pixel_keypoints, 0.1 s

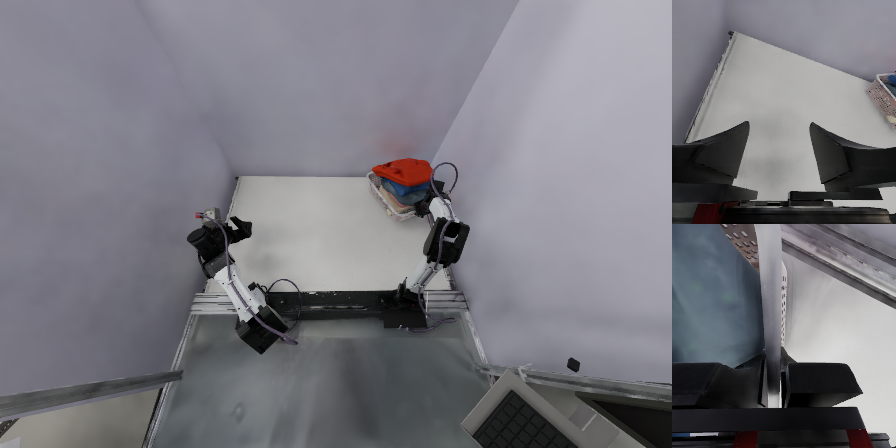R 412 -65 1059, 20 5 98, 40 91 -13, 11. L -393 7 835, 1 -68 73, 95 -22 -22, 88. Camera 957, 3 -52 -85

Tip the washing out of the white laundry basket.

R586469420581471427583475428
